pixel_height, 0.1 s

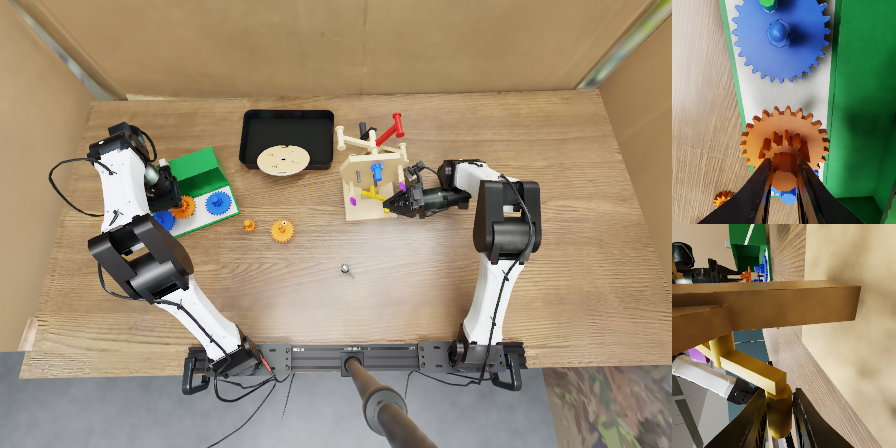R 124 829 337, -97 23 -8, 23 97 2, 15. L -411 795 335, -1 100 -1, -33 1 94, 16. Camera 893, -1 94 33, 100 1 0

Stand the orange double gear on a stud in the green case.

R387206064500500500485 L177204092500499498486
